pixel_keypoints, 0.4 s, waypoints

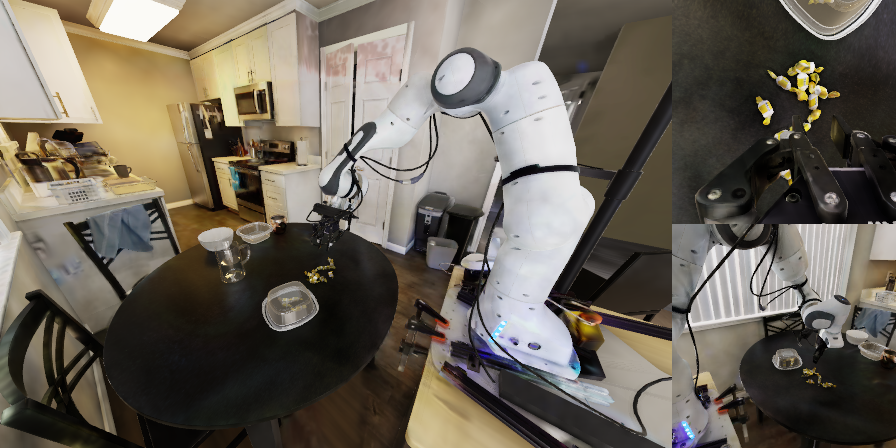R -51 95 861, -25 95 19, -96 -27 11, 30. Camera 573, 1 -91 -41

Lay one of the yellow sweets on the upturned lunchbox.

R490491575496527608483530574
